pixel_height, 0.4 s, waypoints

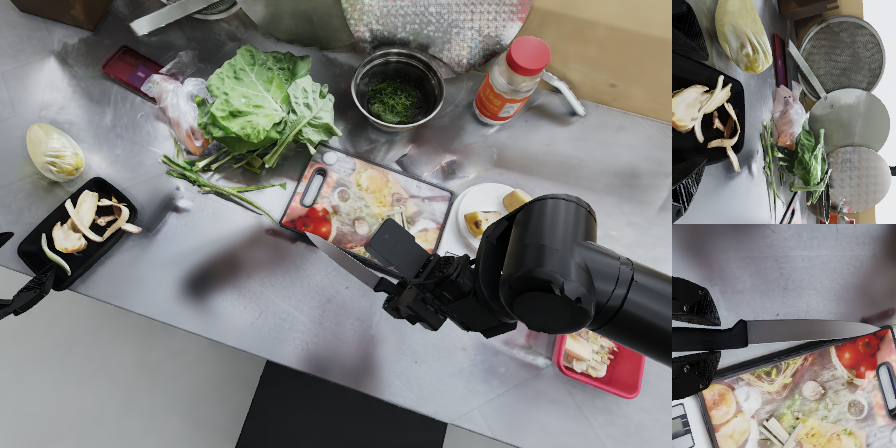R 104 693 93, -21 96 15, 61 1 79, 25. L -533 691 177, 51 28 81, 83 10 -55, 92. Camera 771, 0 95 30, 100 0 0

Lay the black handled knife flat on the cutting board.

R389256072501483500483 L038245079500500500499
